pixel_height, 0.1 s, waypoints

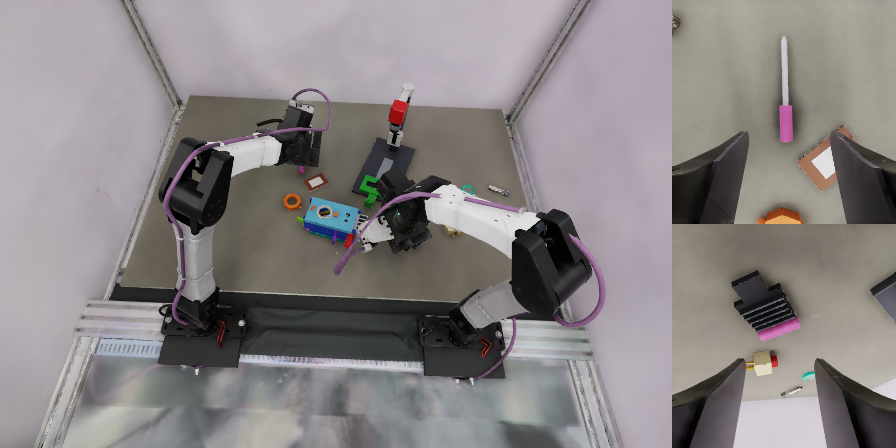R 208 786 431, 5 97 23, -38 -20 90, 56. L -88 803 671, 10 72 68, 99 0 -15, 68. Camera 869, 1 87 49, 100 -2 0

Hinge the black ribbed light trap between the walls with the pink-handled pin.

R411237064492479485499 L301158066500501501501
